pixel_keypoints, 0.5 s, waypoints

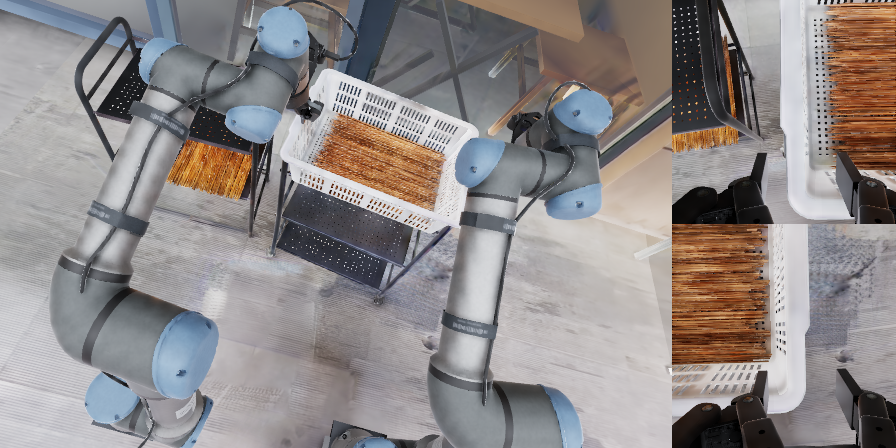R 345 -83 870, -13 29 95, 93 36 2, 48. L -98 -252 860, -6 10 99, 93 36 2, 48. Camera 1496, 20 -47 -86

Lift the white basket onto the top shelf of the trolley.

R680424469636450473661465473 L450308467467353471440335471
